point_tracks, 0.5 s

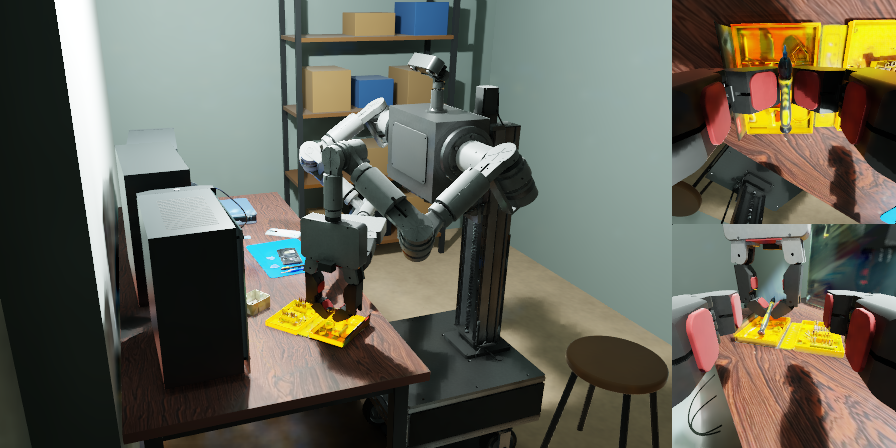R 11 110 1813, -27 41 -87, -96 -9 25, 106. L -6 258 1657, 0 94 35, -83 -19 51, 2. Camera 852, 0 -94 -34
0: (349.8, 243.1, 1.918)
1: (360.5, 263.1, 1.797)
2: (319.6, 258.8, 1.829)
10: (333.8, 278.9, 1.614)
11: (330.4, 317.7, 1.662)
12: (337.3, 319.9, 1.651)

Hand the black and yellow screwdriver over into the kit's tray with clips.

0: (349.2, 243.6, 1.919)
1: (359.5, 263.6, 1.798)
2: (318.8, 259.3, 1.831)
10: (333.8, 280.5, 1.617)
11: (330.7, 319.4, 1.664)
12: (336.8, 321.4, 1.654)
